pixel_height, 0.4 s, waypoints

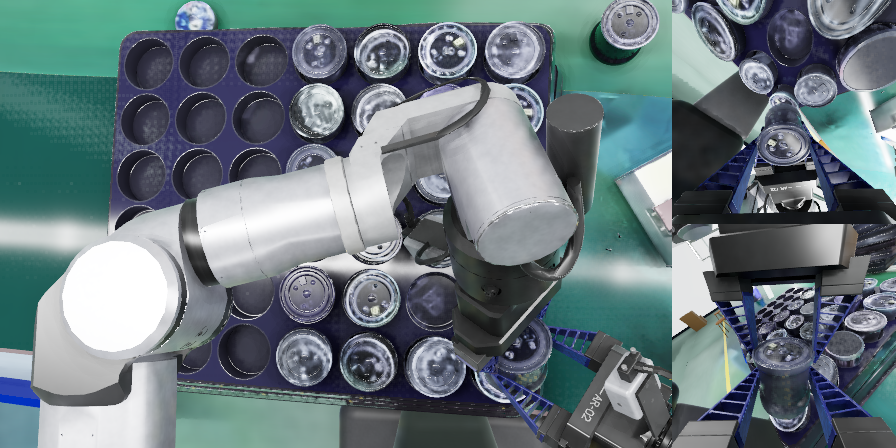R 83 689 -91, -82 32 46, 56 39 73, 63. L 80 666 -78, 10 86 -50, 66 32 68, 71. Camera 901, -16 98 7, 99 16 0

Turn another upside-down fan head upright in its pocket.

R514352212500500500533 L513341234500500500485
